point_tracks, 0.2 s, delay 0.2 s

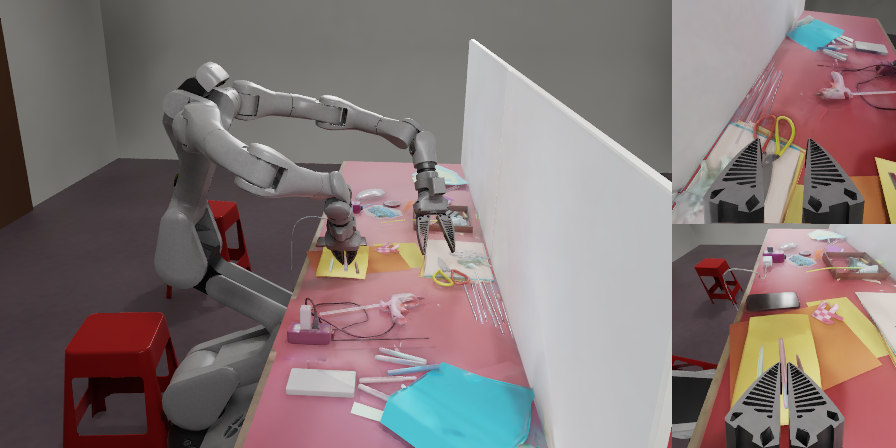R 30 111 1966, 7 53 85, 99 4 -11, 10. L 305 75 1909, 10 96 -25, -98 6 -18, 81. Camera 810, 0 -94 -34
0: (343.4, 240.4, 1.864)
1: (341.1, 259.9, 1.967)
2: (350.7, 260.3, 1.964)
10: (432.4, 210.8, 1.940)
11: (421.9, 250.3, 1.900)
12: (454.1, 248.1, 1.918)

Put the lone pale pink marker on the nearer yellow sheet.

0: (342.7, 241.7, 1.867)
1: (337.9, 260.5, 1.972)
2: (352.6, 261.2, 1.967)
10: (434.3, 220.7, 1.923)
11: (423.4, 260.7, 1.884)
12: (456.4, 258.4, 1.902)
